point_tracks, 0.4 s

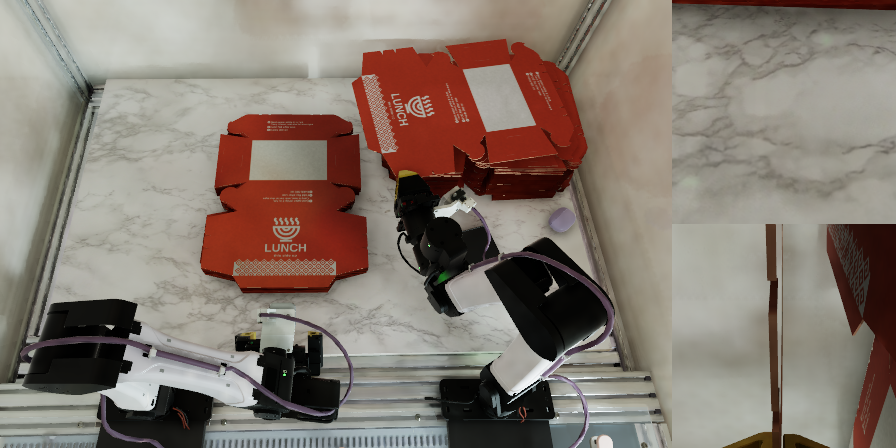R 127 -89 942, -24 -87 44, -2 45 89, 1. L -98 205 902, -2 -28 96, 100 0 2, 93. Camera 967, 2 -46 -89
0: (423.5, 232.5, 0.890)
1: (404.3, 173.5, 0.933)
2: (402.7, 179.5, 0.952)
10: (275.4, 375.6, 0.787)
11: (313.2, 337.4, 0.903)
12: (250.3, 338.0, 0.901)

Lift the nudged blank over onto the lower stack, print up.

0: (439.1, 246.1, 0.864)
1: (396.6, 194.0, 0.900)
2: (395.3, 199.6, 0.917)
10: (275.4, 375.6, 0.787)
11: (313.1, 337.5, 0.903)
12: (250.2, 338.0, 0.901)
